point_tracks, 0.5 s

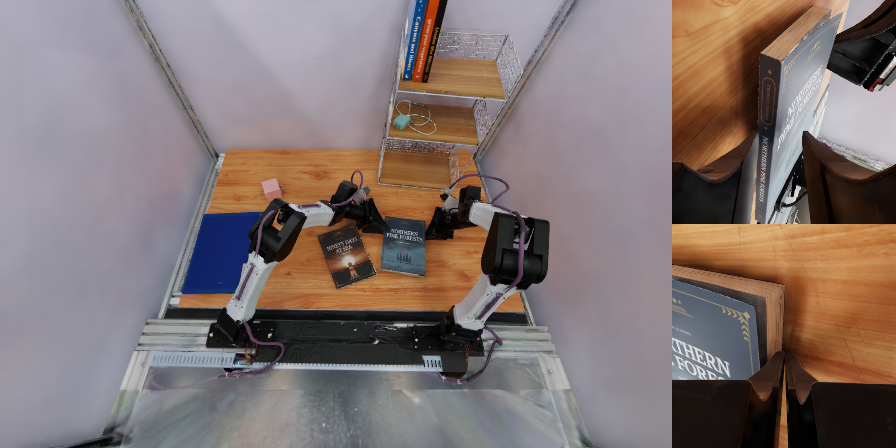R 326 42 957, -40 14 91, 88 33 34, 0. L 168 13 949, 90 21 38, 44 -47 -77, 28. Camera 864, -1 -51 -86
0: (453.0, 231.8, 0.848)
1: (424.2, 234.8, 0.954)
2: (428.5, 236.6, 0.960)
10: (353.5, 220.6, 0.903)
11: (386.8, 224.6, 0.931)
12: (379.1, 230.8, 0.968)

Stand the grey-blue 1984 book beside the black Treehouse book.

0: (449.5, 233.7, 0.846)
1: (420.3, 236.9, 0.949)
2: (424.5, 238.7, 0.957)
10: (360.1, 216.1, 0.873)
11: (397.4, 218.0, 0.871)
12: (391.8, 224.9, 0.912)
